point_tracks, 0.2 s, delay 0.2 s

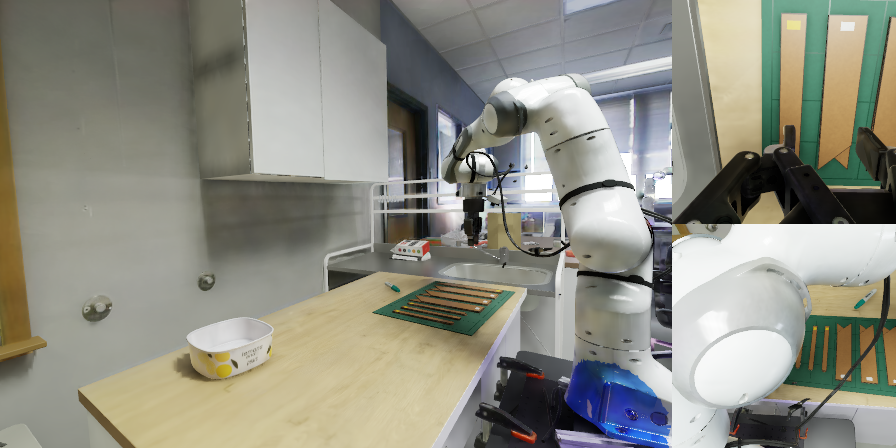R 517 70 1228, 2 100 6, -64 6 -77, 47. Camera 362, -4 -100 -7
0: (473.4, 210.7, 1.220)
1: (475.9, 241.5, 1.253)
2: (470.4, 243.5, 1.202)

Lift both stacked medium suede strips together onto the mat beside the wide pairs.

0: (473.5, 209.7, 1.218)
1: (476.8, 240.6, 1.251)
2: (471.0, 242.6, 1.200)
